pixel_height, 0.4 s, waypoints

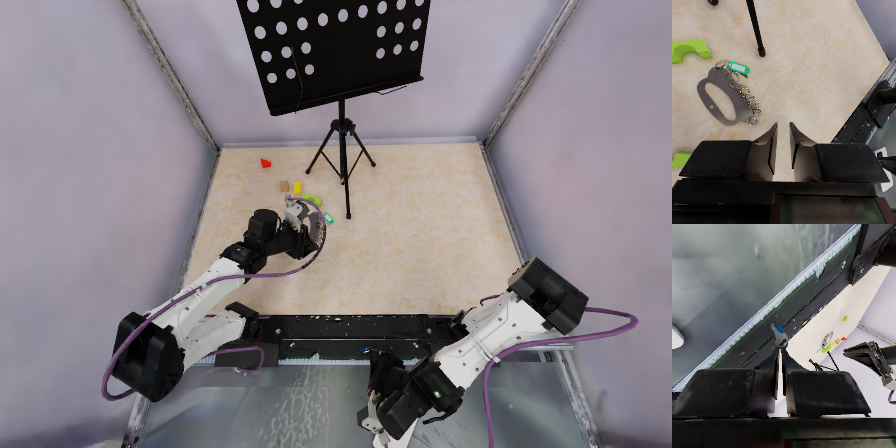R 66 789 40, -53 82 22, -74 -57 35, 4. L -98 740 342, 69 54 48, 70 -34 -63, 17. Camera 860, -3 87 48, 100 4 0

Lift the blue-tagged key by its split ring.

R349346137482447524496 L326258194469520441499
